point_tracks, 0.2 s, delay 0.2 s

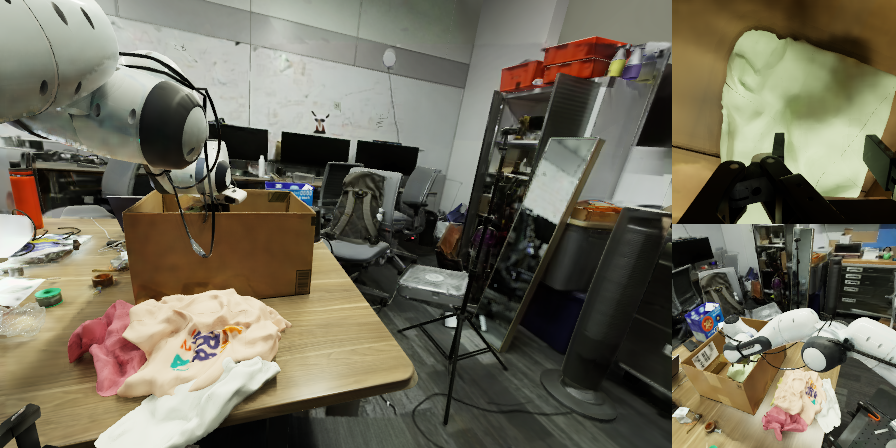R -385 71 920, -11 89 45, -63 -41 66, 58. Camera 450, 9 -96 -27
0: (217.6, 212.7, 0.866)
1: (224.8, 250.8, 0.895)
2: (216.6, 240.0, 0.946)

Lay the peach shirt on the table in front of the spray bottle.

0: (214.5, 179.8, 0.826)
1: (221.8, 221.1, 0.851)
2: (213.6, 211.9, 0.903)
